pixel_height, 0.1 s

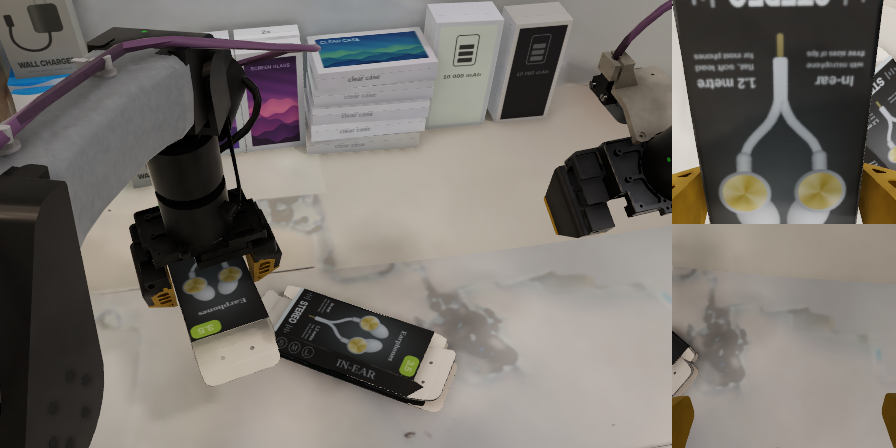R 251 403 425, -11 88 46, 97 -2 26, 93. L -119 487 406, 0 100 6, 93 -2 37, 71. Camera 620, 0 71 70, 100 0 0

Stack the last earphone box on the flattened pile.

R618204216500500500501 L270287119494458504499
